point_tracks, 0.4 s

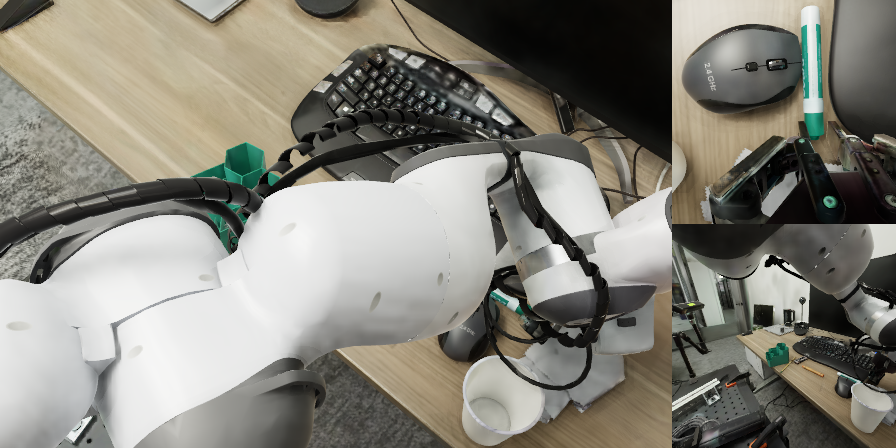R 261 116 937, -16 34 92, 63 -69 37, 25. Camera 873, 0 -53 -85
0: (578.0, 288.4, 0.826)
1: (525.3, 324.8, 0.929)
2: (543.3, 299.7, 0.945)

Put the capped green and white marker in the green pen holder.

0: (573.2, 286.4, 0.831)
1: (525.0, 317.9, 0.936)
2: (532.7, 306.7, 0.944)
